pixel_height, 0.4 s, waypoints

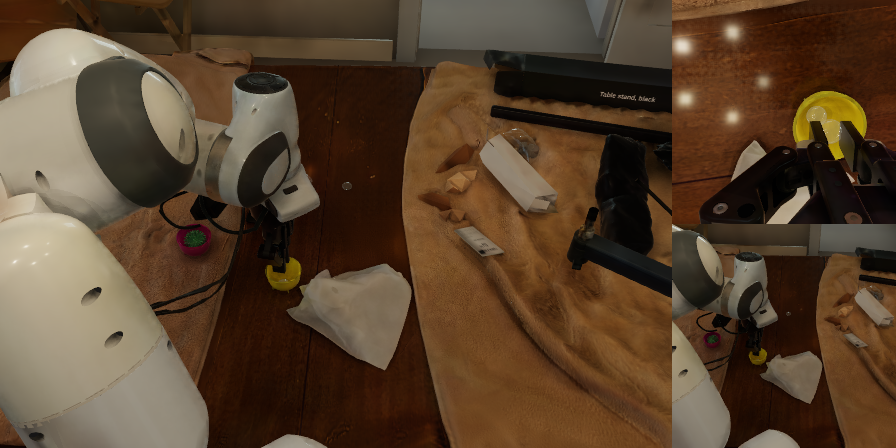R -104 834 763, 0 100 0, 21 0 98, 19. Camera 892, -1 70 71, 100 2 0

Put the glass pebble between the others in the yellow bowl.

R282268039500499499484
